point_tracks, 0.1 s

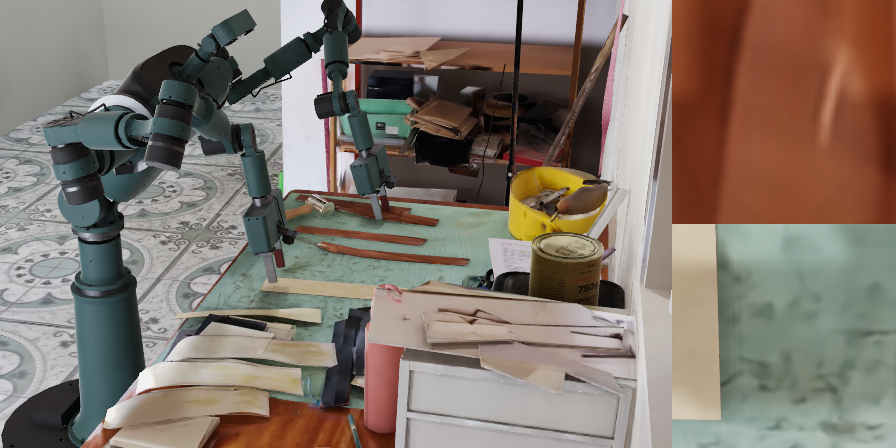R -120 90 1950, 17 92 35, -16 38 -91, 62. L 112 -34 2370, 26 92 28, -33 36 -87, 50. Camera 891, 0 -92 -38
0: (264.6, 213.4, 1.908)
1: (280.5, 260.4, 1.987)
2: (271.5, 277.5, 1.913)
10: (369.8, 163.8, 2.336)
11: (377.9, 215.2, 2.339)
12: (386.3, 205.2, 2.401)

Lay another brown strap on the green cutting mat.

0: (264.6, 213.4, 1.908)
1: (280.4, 260.6, 1.987)
2: (271.6, 277.4, 1.913)
10: (367.3, 164.7, 2.339)
11: (376.4, 214.9, 2.349)
12: (382.9, 207.3, 2.395)
